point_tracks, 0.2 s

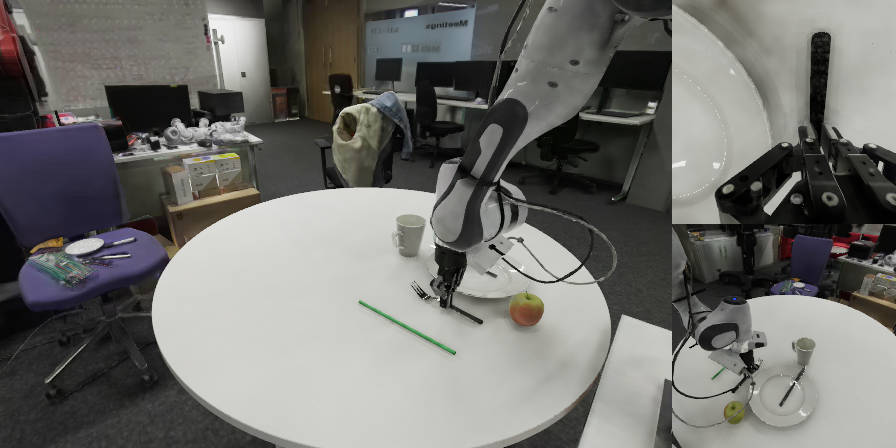R 260 184 847, 5 91 42, -70 33 -63, 12. Camera 555, -2 -90 -43
0: (451.0, 257.9, 0.797)
1: (449.9, 298.9, 0.857)
2: (443.0, 305.2, 0.837)

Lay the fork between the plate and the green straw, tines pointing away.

0: (450.8, 258.5, 0.798)
1: (447.4, 300.2, 0.856)
2: (443.0, 304.2, 0.843)
